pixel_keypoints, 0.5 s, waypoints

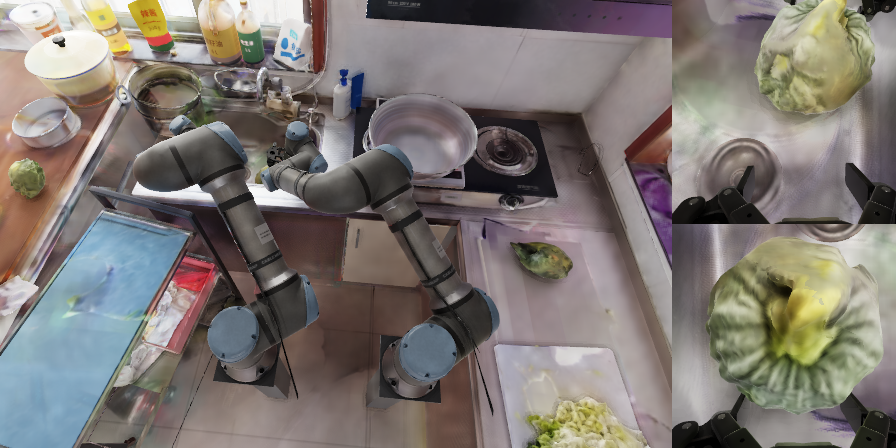R -193 -165 1487, -21 49 85, 11 -85 51, 88. L -400 -190 1473, 44 48 76, 15 79 -59, 87. Camera 1055, 2 -51 -86

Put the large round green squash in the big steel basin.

R453413502445455501451424501 L382403500
